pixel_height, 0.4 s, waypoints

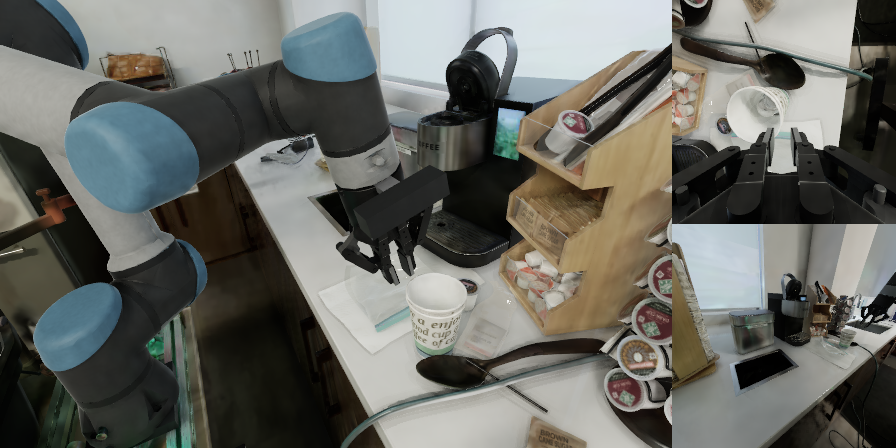R 51 294 386, 22 97 13, -88 25 -39, 18. Camera 490, -5 49 87, 99 11 0

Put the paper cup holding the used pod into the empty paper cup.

R392257215500500499499
